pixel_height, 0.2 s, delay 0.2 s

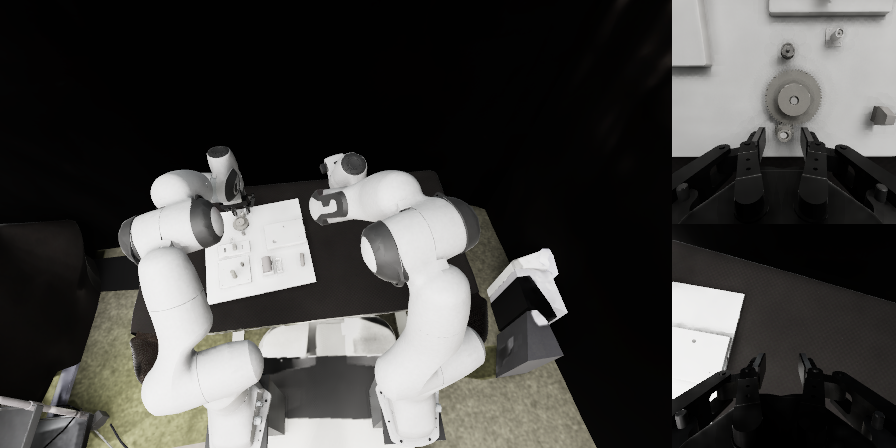R -11 1016 795, -17 91 39, 92 0 39, 36. L -380 1157 826, 0 100 0, -97 0 -22, 39. Camera 1194, 0 83 55, 100 1 0

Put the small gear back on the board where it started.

R335195178500500500501 L241212038500500500500
